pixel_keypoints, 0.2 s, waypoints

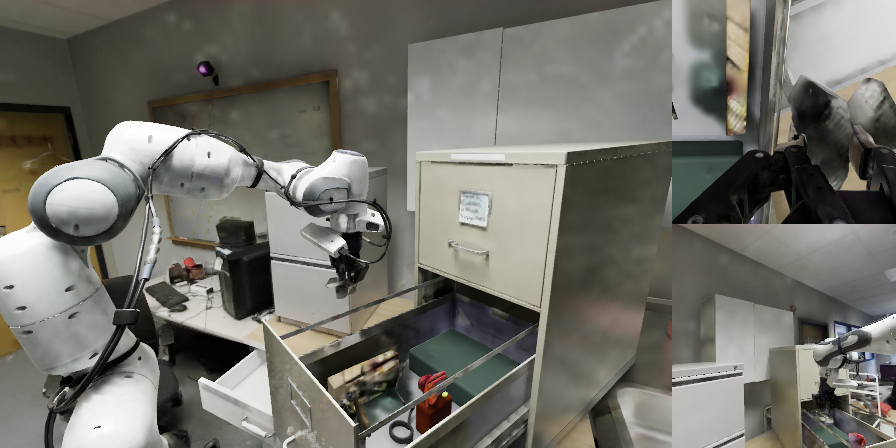R 28 157 853, 0 91 42, -61 -33 72, 37. Camera 806, -4 -97 -24

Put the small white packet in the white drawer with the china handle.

R479522605484579617481574586
